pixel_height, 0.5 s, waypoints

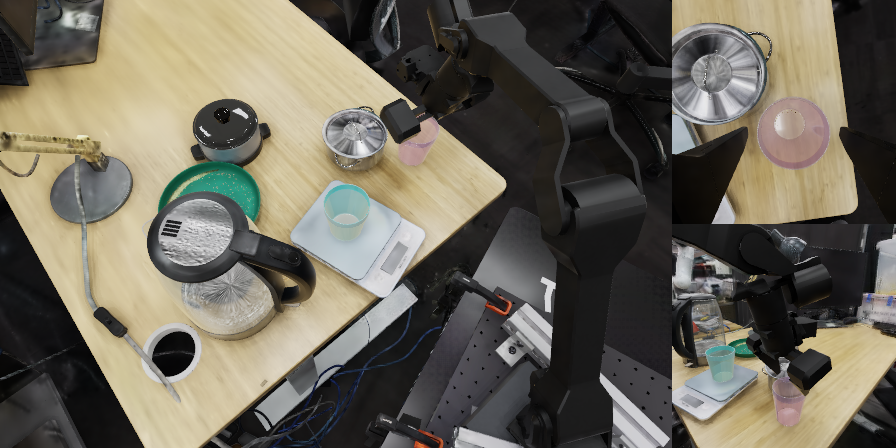R 151 597 512, -17 95 28, 85 0 53, 86. Camera 698, 0 89 46, 100 0 0

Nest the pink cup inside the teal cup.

R419130079500500500499
